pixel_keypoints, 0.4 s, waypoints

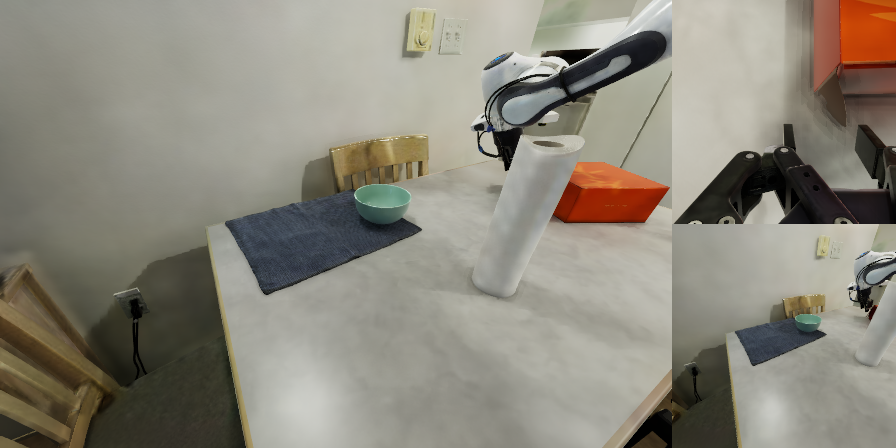R 565 -170 852, 47 69 54, -2 63 -78, 50. Camera 373, -2 -86 -51

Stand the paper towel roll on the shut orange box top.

R683319289675376332694399275
